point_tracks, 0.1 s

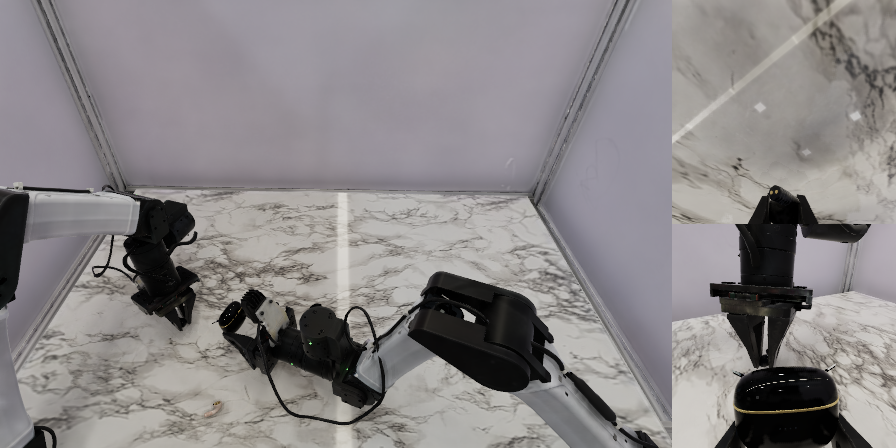R -173 179 711, -90 -23 36, 42 -61 67, 52. L -291 184 757, 14 84 53, 62 -49 61, 17. Camera 673, 2 -75 -66
0: (297.4, 348.0, 0.668)
1: (226.4, 341.2, 0.687)
2: (250.2, 309.4, 0.735)
10: (157.9, 272.3, 0.693)
11: (190.2, 315.0, 0.768)
12: (173.5, 327.6, 0.745)

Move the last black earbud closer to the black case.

0: (297.0, 347.9, 0.667)
1: (227.9, 338.2, 0.690)
2: (248.0, 311.4, 0.730)
10: (158.6, 275.3, 0.698)
11: (190.7, 317.5, 0.772)
12: (174.9, 329.7, 0.751)
